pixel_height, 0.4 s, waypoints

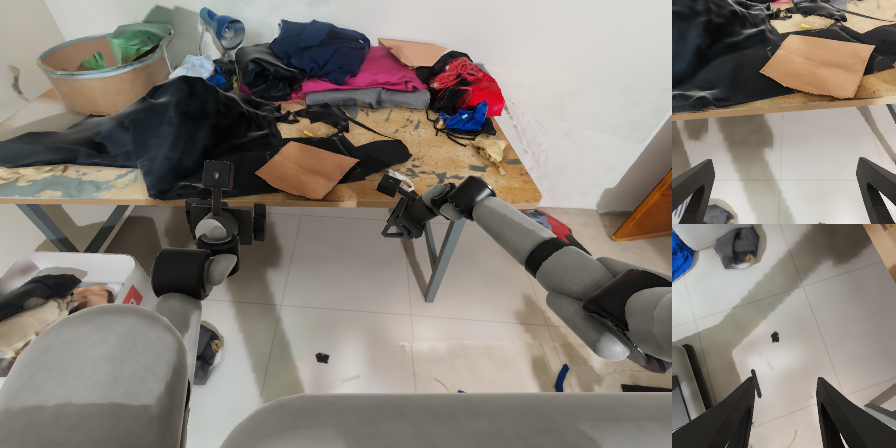R 127 577 543, -55 80 24, 40 0 91, 38. L -191 442 468, 2 40 92, 100 6 -5, 89. Base. Camera 633, 0 72 69, 100 0 0

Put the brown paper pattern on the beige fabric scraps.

R389228056500500500499 L237208191500500500500 B519506499
